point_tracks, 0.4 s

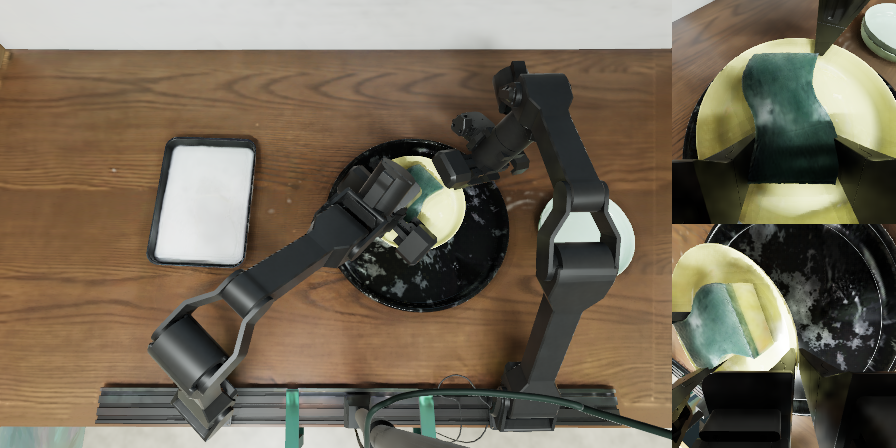R 225 -72 876, -36 45 82, 86 -19 48, 2. L 115 -27 865, 47 -16 87, 68 70 -24, 56. Camera 910, 0 -32 -95
0: (500.9, 146.6, 0.778)
1: (454.6, 185.7, 0.871)
2: (463.2, 183.9, 0.881)
10: (373.2, 219.3, 0.761)
11: (415.0, 223.9, 0.856)
12: (385.2, 195.0, 0.874)

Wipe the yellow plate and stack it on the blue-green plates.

0: (500.9, 146.7, 0.778)
1: (454.9, 185.7, 0.871)
2: (462.9, 184.0, 0.881)
10: (372.3, 215.1, 0.711)
11: (410.4, 224.0, 0.812)
12: (380.8, 194.5, 0.828)
